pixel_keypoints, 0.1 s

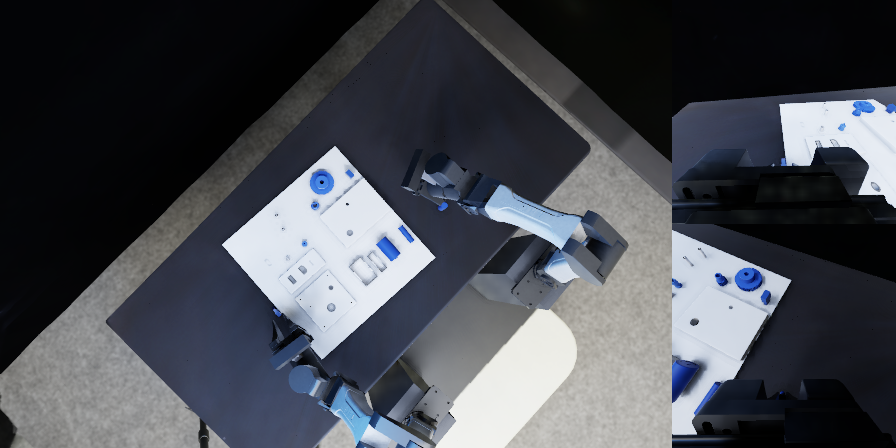R 220 -90 1395, -51 -16 84, 38 -92 6, 9. L -135 236 1365, -57 -74 36, 80 -60 4, 27. Camera 1428, 0 -8 -100

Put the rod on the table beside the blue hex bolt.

R622456506587456506590444505 L472705500454634500436654500
